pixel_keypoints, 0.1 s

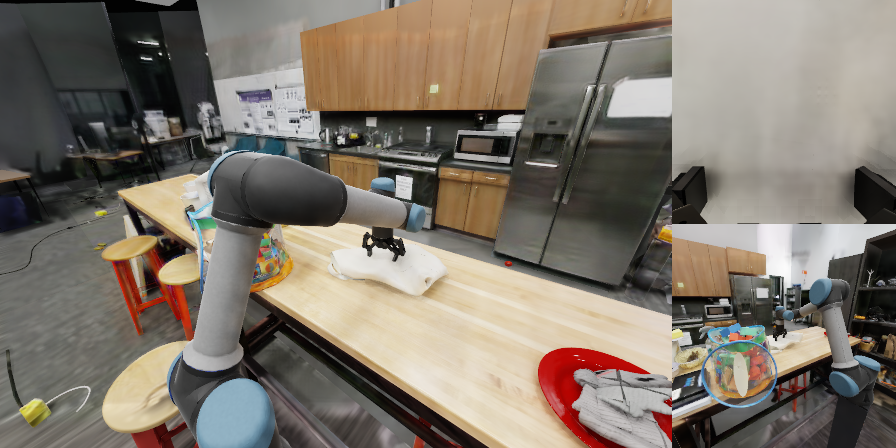R 170 132 988, 7 90 43, 87 16 -46, 85. Camera 588, -6 -90 -43

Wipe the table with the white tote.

R542513514530552509554560515
